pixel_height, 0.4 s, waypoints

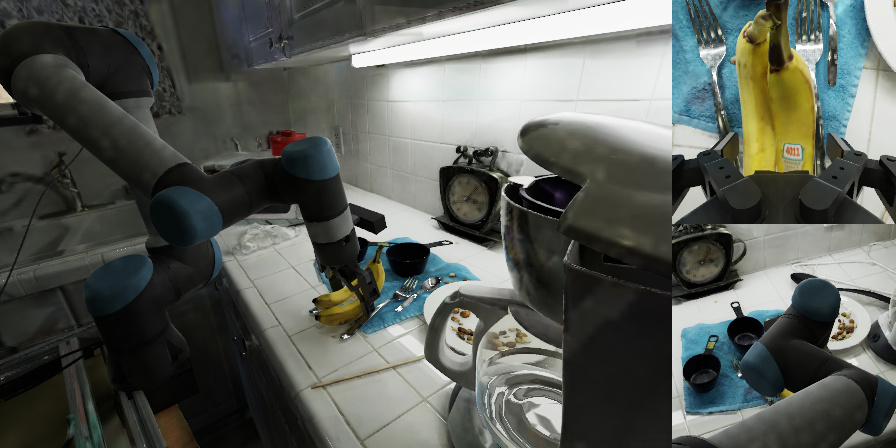R 2 371 516, 17 98 12, 60 0 -80, 85. Camera 402, -3 39 92, 100 8 0

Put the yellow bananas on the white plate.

R352301025500500501478
